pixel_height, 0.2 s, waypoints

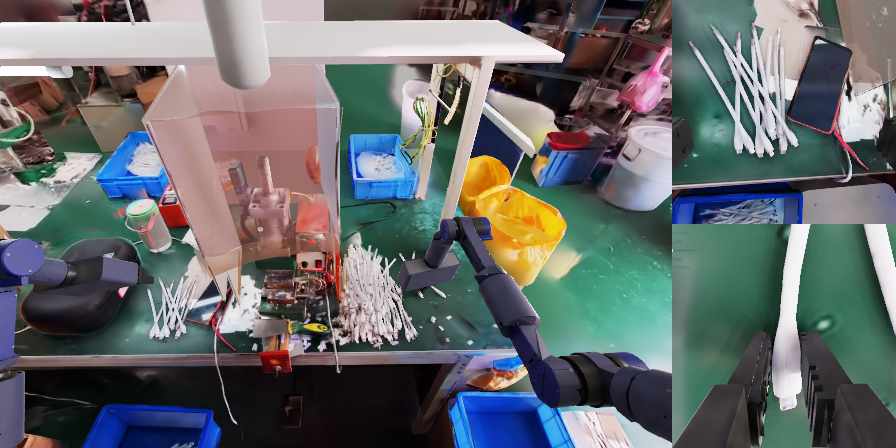R 245 779 567, -3 99 13, 97 0 25, 12. L -468 591 450, 20 84 50, 97 -24 3, 82. Base. Camera 793, 0 67 74, 100 0 0

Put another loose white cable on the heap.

R420289022500500500488 L131283202
